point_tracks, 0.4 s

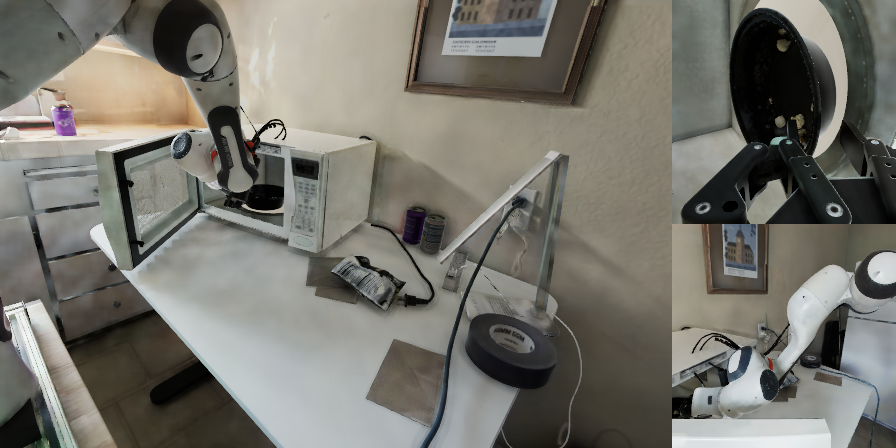R -299 -93 1112, 22 28 94, -27 94 -22, 41. Camera 461, 8 -93 -37
0: (229.1, 182.4, 1.000)
1: (250.5, 188.2, 1.119)
2: (244.7, 204.7, 1.106)

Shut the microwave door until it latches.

0: (213.0, 156.0, 0.923)
1: (235.4, 176.5, 1.033)
2: (232.6, 181.9, 1.026)
